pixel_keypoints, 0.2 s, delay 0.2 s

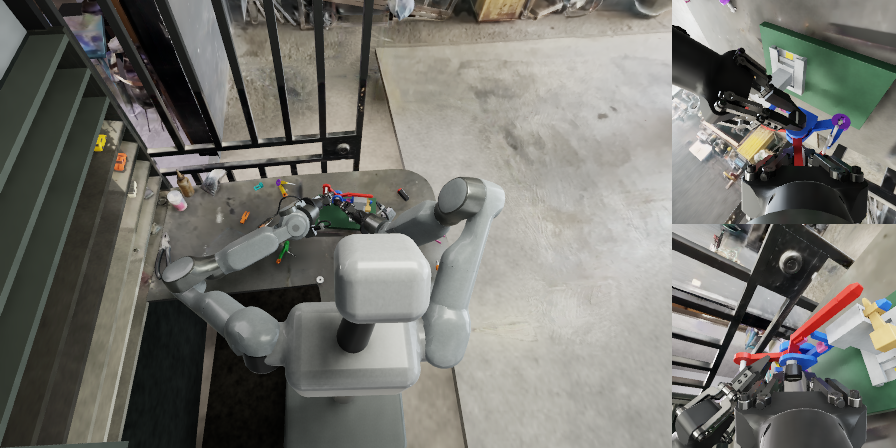R 5 -79 1372, -60 -41 69, 52 46 72, 26. L -17 -114 1357, 42 -38 82, -82 22 52, 14. Camera 1283, 0 -49 -87

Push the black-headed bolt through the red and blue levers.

R522486500500466507502469494 L481471501491457503500452498
